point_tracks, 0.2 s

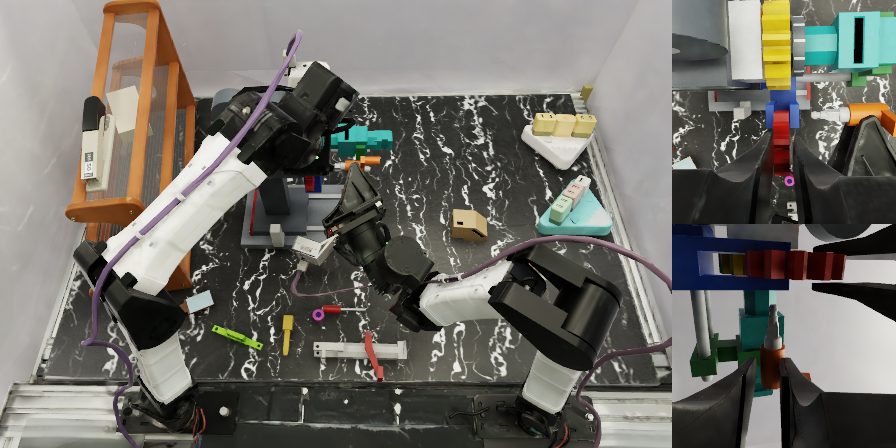R 26 -81 833, -49 -83 26, -3 -28 -96, 18. L -43 -102 798, 3 -22 97, 100 1 -3, 12. Camera 921, -4 -52 -85
0: (389.4, 235.7, 0.802)
1: (351.6, 178.8, 0.851)
2: (351.6, 170.3, 0.815)
10: (301.5, 168.1, 0.681)
11: (319.1, 159.6, 0.797)
12: (298.8, 159.4, 0.798)

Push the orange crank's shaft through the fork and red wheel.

0: (389.4, 235.8, 0.802)
1: (351.6, 176.9, 0.843)
2: (351.6, 172.3, 0.823)
10: (302.1, 163.9, 0.688)
11: (316.2, 155.5, 0.805)
12: (303.4, 155.4, 0.805)
